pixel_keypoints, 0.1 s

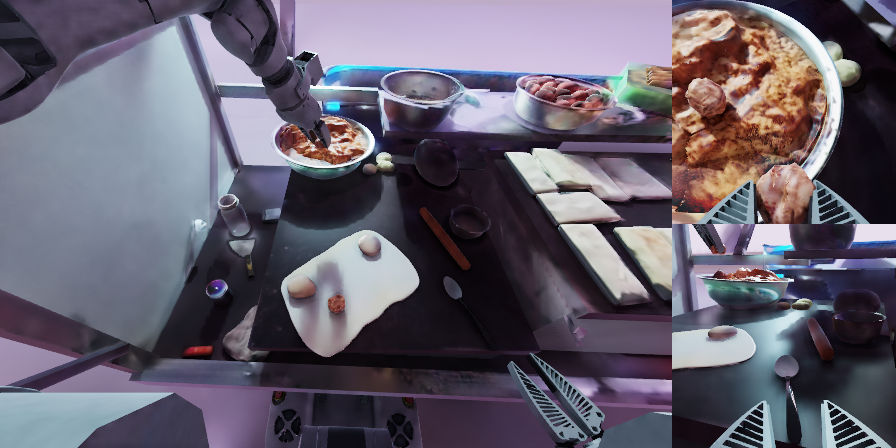R 353 267 458, -30 -57 77, 95 -24 19, 35. L -43 -231 685, 28 23 93, 83 42 -35, 37. Base. Head 0 50. Camera 580, 0 -64 -77

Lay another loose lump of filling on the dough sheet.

R760835500676722499701705501 L471351444497400449483390450 B500500500
